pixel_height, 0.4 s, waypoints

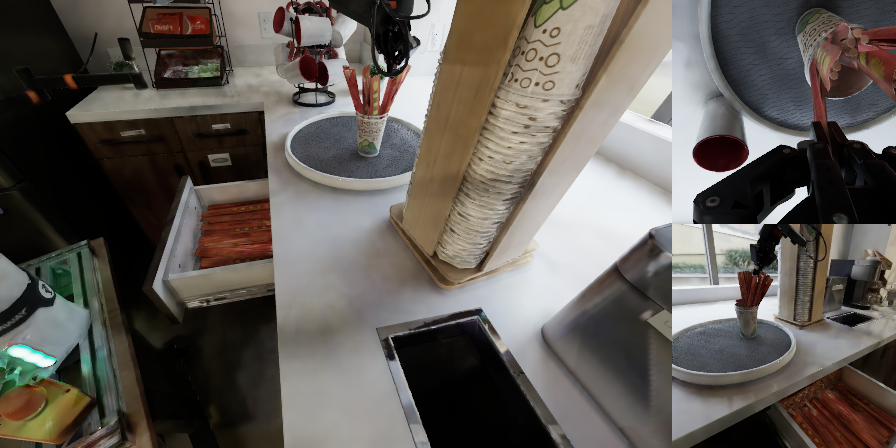R 130 164 681, 20 92 33, -57 -16 81, 4. Camera 416, 1 68 73, 100 -1 0

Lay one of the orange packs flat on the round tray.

R398055282500500500496
